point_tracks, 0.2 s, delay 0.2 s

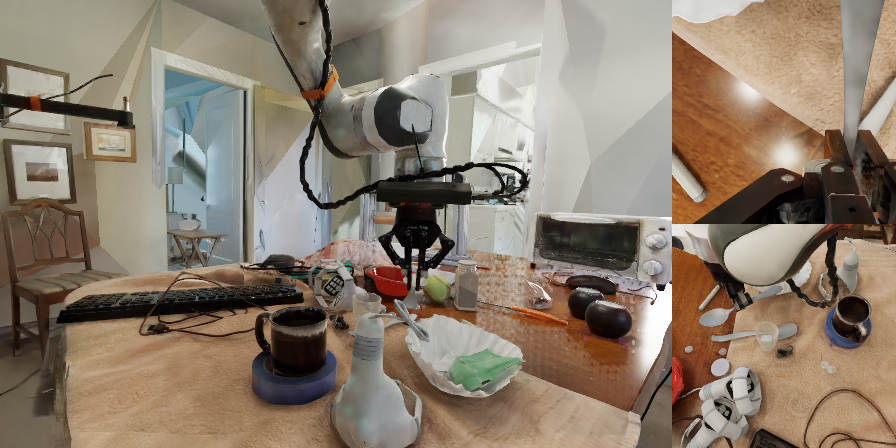R 138 105 586, -2 100 8, -96 -4 27, 7. Camera 242, 2 -100 -9
0: (416.5, 215.6, 0.576)
1: (421.5, 283.6, 0.583)
2: (406.0, 282.2, 0.590)

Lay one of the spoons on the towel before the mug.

0: (408.5, 203.8, 0.562)
1: (411.8, 273.4, 0.570)
2: (400.0, 272.6, 0.574)
